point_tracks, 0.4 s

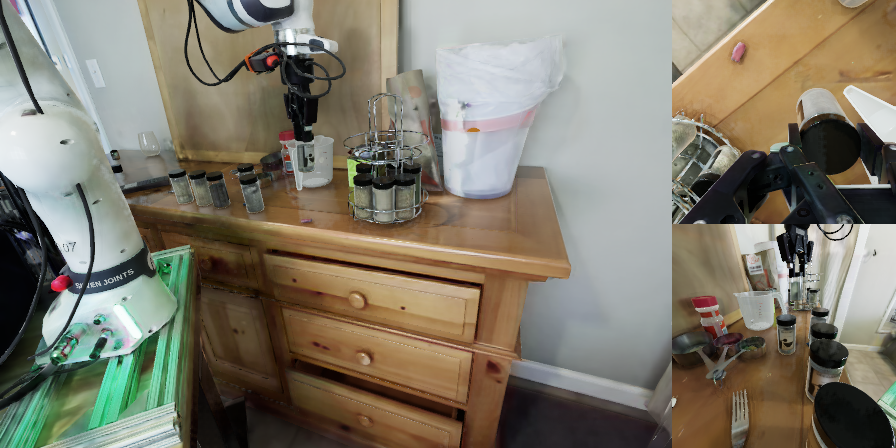R -78 -209 804, 5 89 45, -49 -37 79, 45. Camera 354, -9 -88 -46
0: (298.1, 80.8, 0.750)
1: (308.9, 138.1, 0.778)
2: (297.5, 133.4, 0.829)

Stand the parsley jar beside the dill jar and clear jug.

0: (265.0, 117.3, 0.747)
1: (276.2, 170.9, 0.792)
2: (272.4, 168.5, 0.811)
